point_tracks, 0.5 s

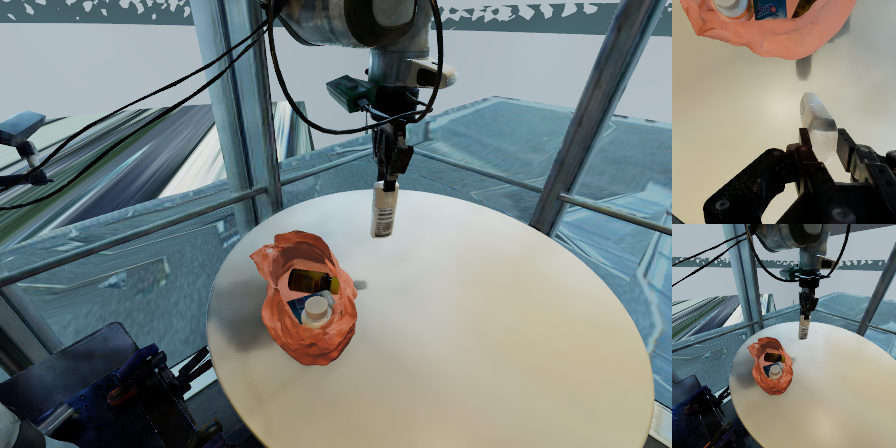R 94 -79 585, 0 84 54, -22 -53 82, 29. Camera 505, 0 -84 -54
0: (392.9, 115.5, 0.520)
1: (391.1, 187.4, 0.565)
2: (381.8, 176.3, 0.605)

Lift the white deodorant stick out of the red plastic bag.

0: (398.1, 157.8, 0.566)
1: (393.7, 217.3, 0.623)
2: (390.0, 212.3, 0.639)
